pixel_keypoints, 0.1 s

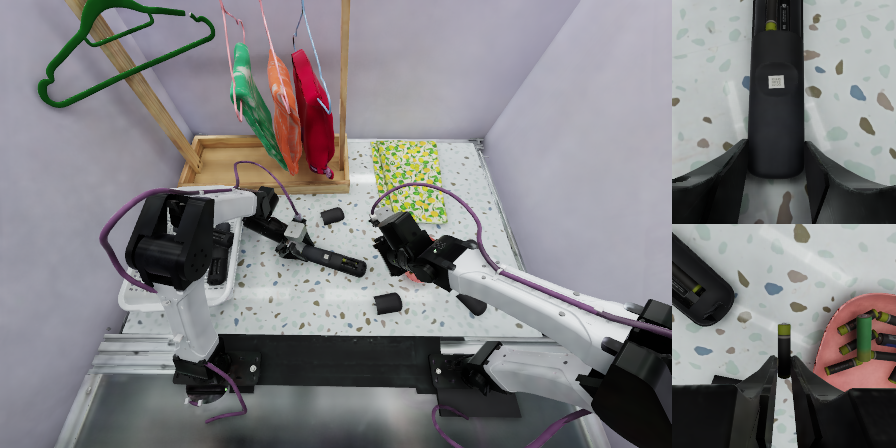R 147 101 662, -16 1 99, 88 -46 15, 9. L -83 81 731, 85 46 26, -30 83 -47, 46. Camera 703, 0 -47 -88

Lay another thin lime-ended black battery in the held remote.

R562558503536557496542551497 L436513500471544515473536485
